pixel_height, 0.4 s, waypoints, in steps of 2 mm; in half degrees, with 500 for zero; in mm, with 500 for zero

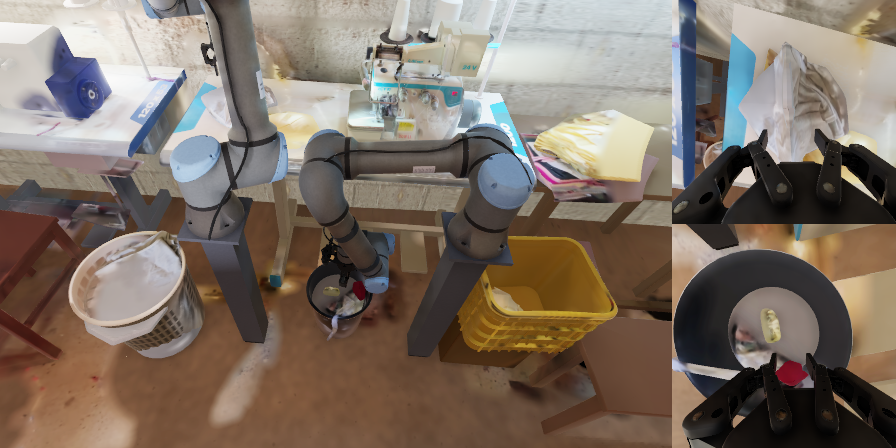R 73 1246 761, 0 100 2, 26 -2 97, 48. L -356 624 1207, 0 100 1, 99 -1 15, 73. Camera 1512, 2 76 65, 100 -3 0

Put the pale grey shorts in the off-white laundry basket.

R346280133500500500501 L233091410499498500501
